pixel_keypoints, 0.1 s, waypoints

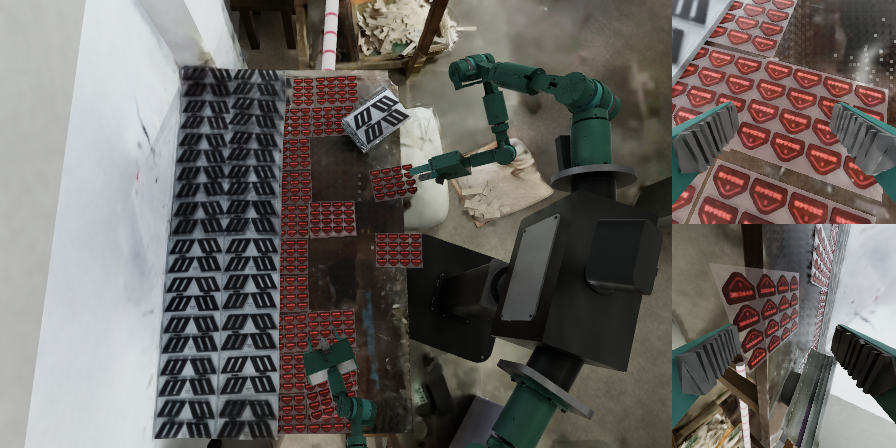R 288 -173 1478, -85 18 50, -53 -15 -84, 79. L -43 370 1384, -21 -39 90, 94 -34 8, 80. Camera 1471, 0 -21 -98

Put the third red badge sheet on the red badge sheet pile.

R615414507588431510576420504 L494705500501660500473676500
